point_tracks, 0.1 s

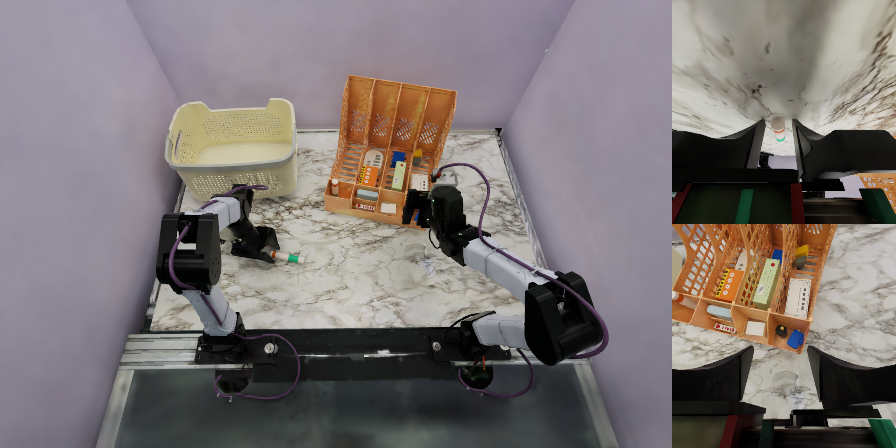R 242 -44 977, -7 -50 86, 100 2 9, 85. L -193 89 1028, 18 53 83, 23 -84 49, 45. Camera 944, 0 -50 -86
0: (434.5, 230.4, 0.874)
1: (403.0, 208.2, 0.973)
2: (438.9, 209.0, 0.982)
10: (256.5, 233.3, 0.929)
11: (275.0, 244.2, 1.044)
12: (268.1, 263.4, 1.012)

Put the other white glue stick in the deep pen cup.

0: (434.5, 230.4, 0.874)
1: (402.8, 208.2, 0.973)
2: (439.1, 209.1, 0.982)
10: (256.9, 233.8, 0.931)
11: (274.2, 247.0, 1.042)
12: (268.6, 262.5, 1.016)
